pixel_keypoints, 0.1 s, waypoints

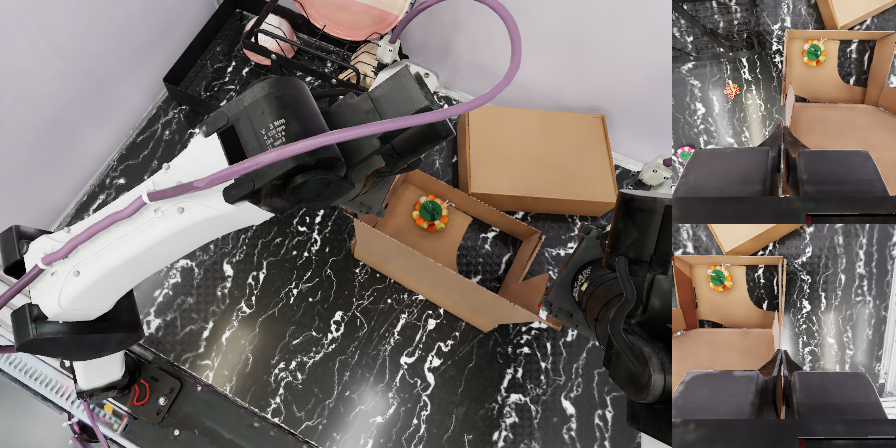R 259 72 483, 31 -18 93, 87 45 -21, 0. L 36 -48 531, 28 -19 94, 87 46 -17, 1. Camera 750, -1 -35 -94

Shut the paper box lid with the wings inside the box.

R771573581743508551756518554 L530403577563376547551369545
